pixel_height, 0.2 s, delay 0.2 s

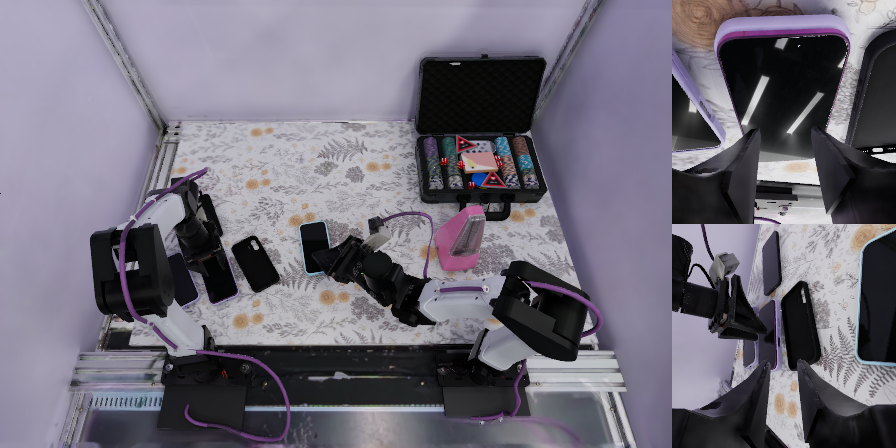R -42 823 393, -64 23 73, 53 82 20, 22. L -318 925 411, 5 100 -1, 91 -4 41, 41. Camera 965, -1 87 50, 100 1 0

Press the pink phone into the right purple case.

R321255142500500500501 L214269030501500500499
